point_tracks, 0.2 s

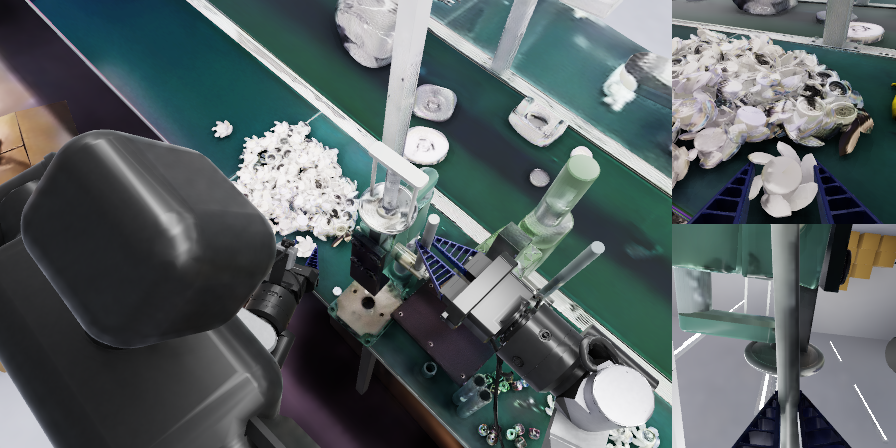R 120 25 714, -67 -64 38, -73 65 -20, 14. L -67 47 1149, 33 -67 66, 94 31 -16, 45. Camera 1062, 0 -47 -88
0: (493.2, 303.9, 0.668)
1: (432.9, 234.2, 0.717)
2: (415.4, 250.6, 0.710)
10: (283.7, 286.6, 1.070)
11: (319.3, 250.2, 1.144)
12: (291.6, 240.9, 1.155)

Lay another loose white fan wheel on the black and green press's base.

0: (493.1, 303.9, 0.668)
1: (429.3, 237.6, 0.716)
2: (419.0, 247.3, 0.712)
10: (281.3, 286.4, 1.051)
11: (317.2, 249.3, 1.125)
12: (290.4, 240.2, 1.135)
